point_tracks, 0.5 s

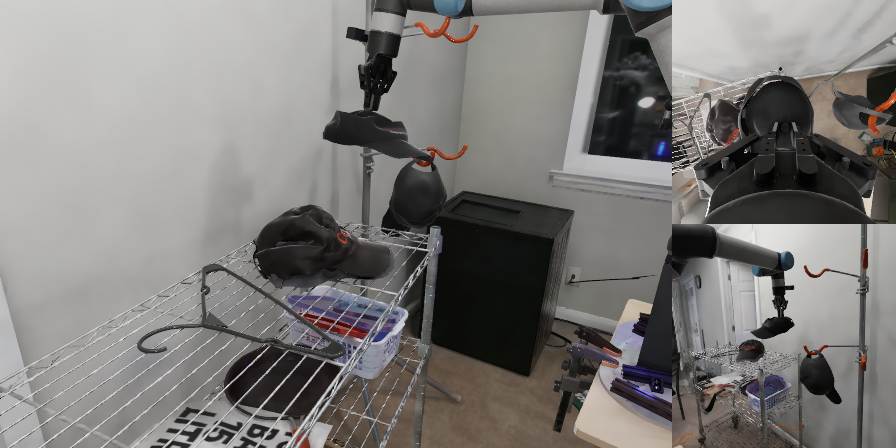R 87 -293 1103, -18 93 32, 63 -14 76, 19. Camera 406, 0 -94 -34
0: (382.5, 49.6, 1.064)
1: (367.4, 101.6, 1.088)
2: (376.7, 102.5, 1.117)

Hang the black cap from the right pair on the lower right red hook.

0: (461.5, 17.3, 1.094)
1: (425.6, 57.9, 1.131)
2: (428.3, 60.2, 1.148)
